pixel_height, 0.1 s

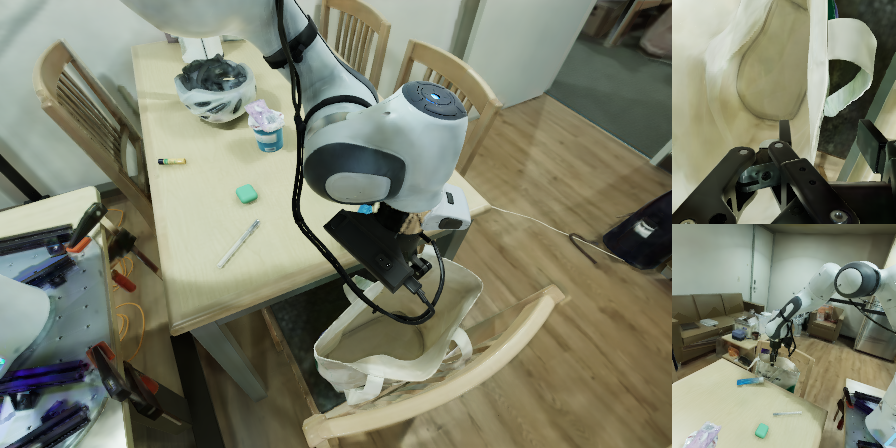R 91 519 309, -3 100 1, -67 -3 74, 52. Camera 590, 0 78 63, 100 0 0

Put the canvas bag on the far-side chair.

R387270071502500499501
